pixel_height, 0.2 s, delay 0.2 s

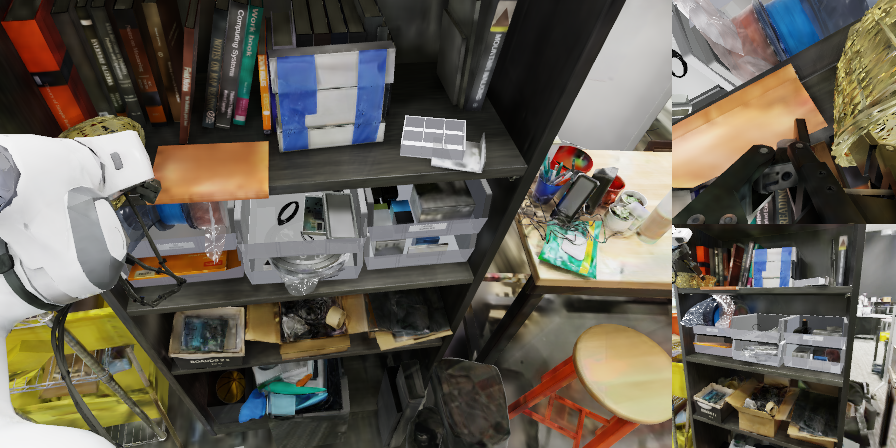R -323 499 511, -5 69 72, -89 -37 29, 36. Camera 1053, 1 77 63, 100 -1 0

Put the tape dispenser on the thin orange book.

R135174557500500500499
